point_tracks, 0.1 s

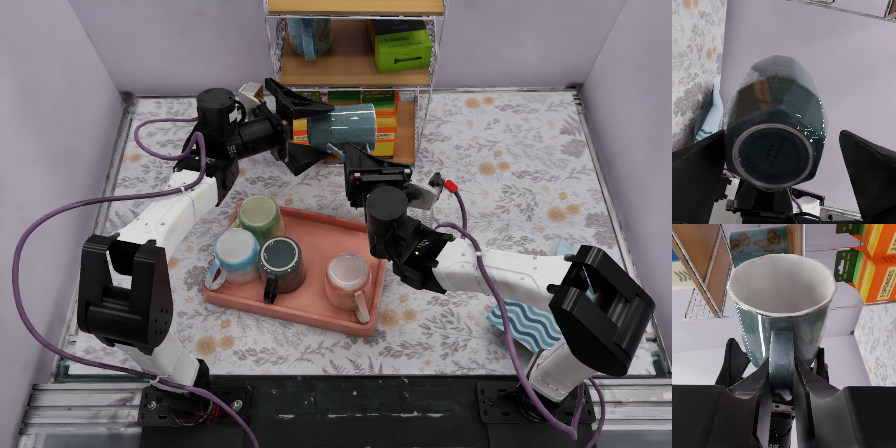R 28 -122 874, -8 -84 54, -7 54 84, 13. L -20 -163 888, 85 -35 38, 6 -67 -74, 90. Camera 975, -3 -50 -86
0: (360.2, 210.5, 0.809)
1: (353.4, 145.5, 0.860)
2: (351.7, 158.3, 0.887)
10: (260.8, 150.2, 0.842)
11: (325.4, 102.3, 0.847)
12: (323.0, 154.1, 0.929)

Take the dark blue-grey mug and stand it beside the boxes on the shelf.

0: (356.6, 206.7, 0.810)
1: (353.7, 142.3, 0.861)
2: (354.6, 149.8, 0.878)
10: (232.2, 152.4, 0.839)
11: (298.3, 105.7, 0.844)
12: (295.7, 155.0, 0.929)
